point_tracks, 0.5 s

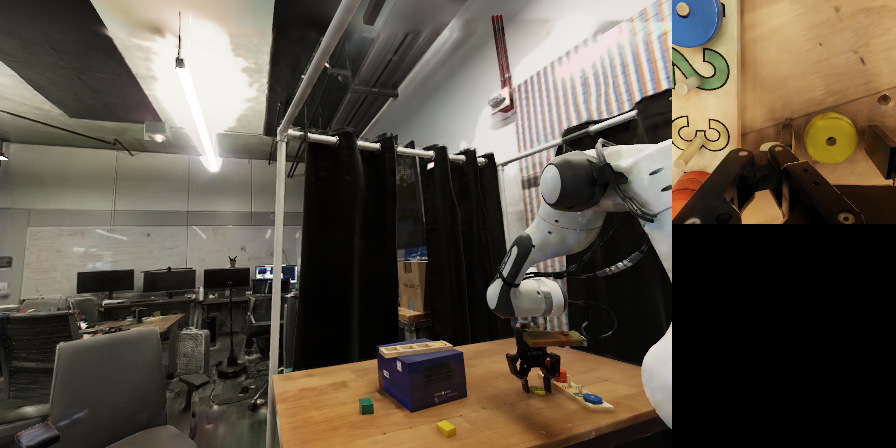R 575 472 778, 5 99 -14, -100 5 5, 53. Camera 392, -4 -99 14
0: (530.7, 345.0, 0.795)
1: (550.1, 388.9, 0.776)
2: (523.8, 389.4, 0.780)

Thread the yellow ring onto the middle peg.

0: (530.6, 344.4, 0.795)
1: (549.3, 388.2, 0.777)
2: (524.5, 388.8, 0.780)
